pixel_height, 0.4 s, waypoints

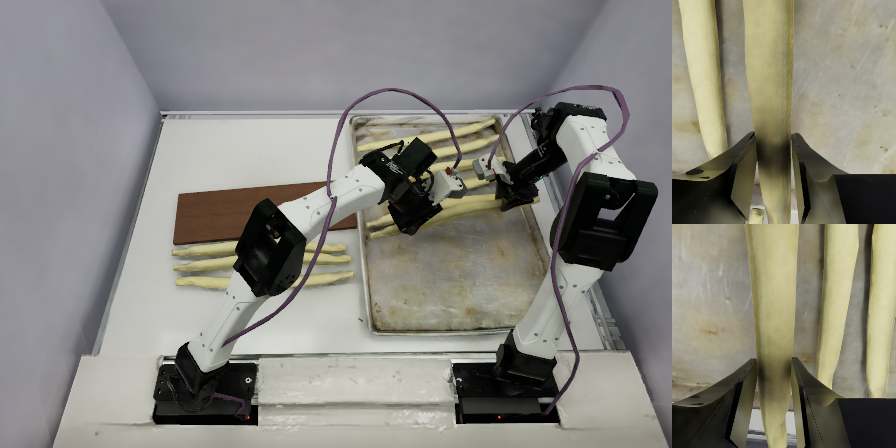R 392 749 490, -46 89 -8, -17 0 99, 28. L 180 766 440, 55 83 9, 29 -9 -95, 28. Camera 859, 1 87 50, 100 -1 0

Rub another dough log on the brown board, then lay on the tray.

R498206085496502502493 L409222081507499504492
